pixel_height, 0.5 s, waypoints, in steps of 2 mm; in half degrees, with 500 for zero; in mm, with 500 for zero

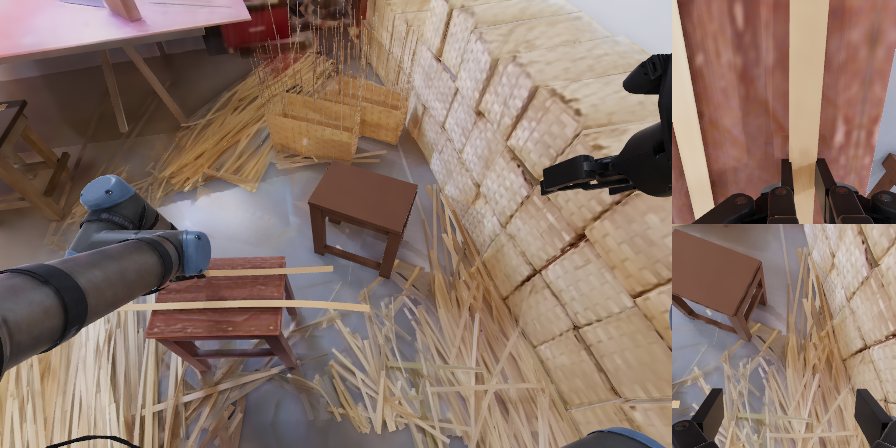R 336 332 300, 2 88 48, 100 -2 -1, 88. L -346 719 371, 21 98 0, -3 1 100, 17. Camera 1118, 0 81 59, 100 0 0

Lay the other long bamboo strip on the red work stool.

L201276197500500500483
